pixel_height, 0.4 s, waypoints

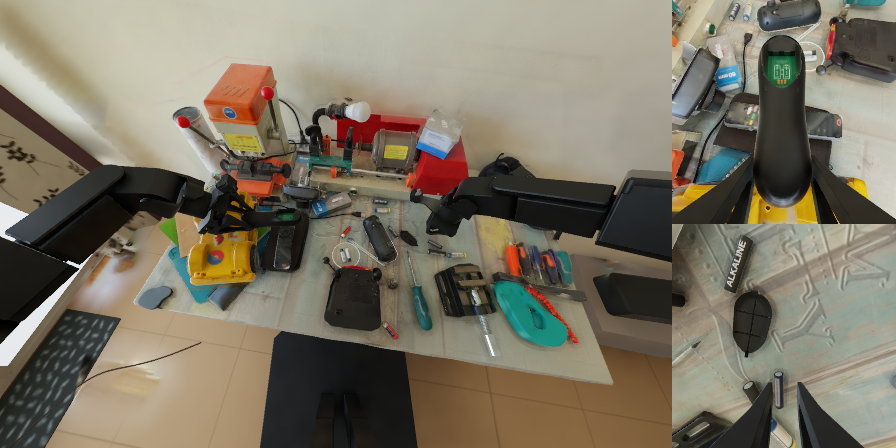R 279 536 288, -8 100 5, 54 0 84, 18. L -201 435 256, 69 72 7, 10 0 -99, 41. Base. Camera 594, 1 87 49, 100 -1 0

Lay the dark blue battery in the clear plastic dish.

R431231046500501500501 L249220159500500500490 B500500500
